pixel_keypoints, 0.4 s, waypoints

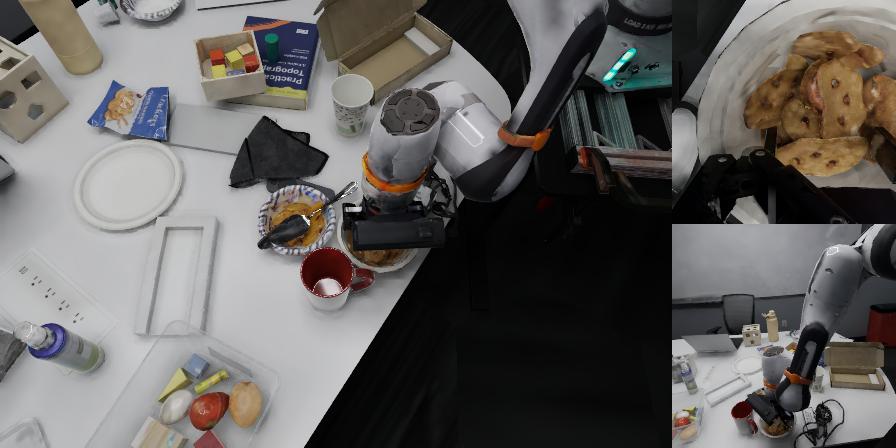R 78 18 844, -3 45 89, -100 3 -4, 71. Camera 785, 1 -46 -89

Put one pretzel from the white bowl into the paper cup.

R549467498562513498518515498
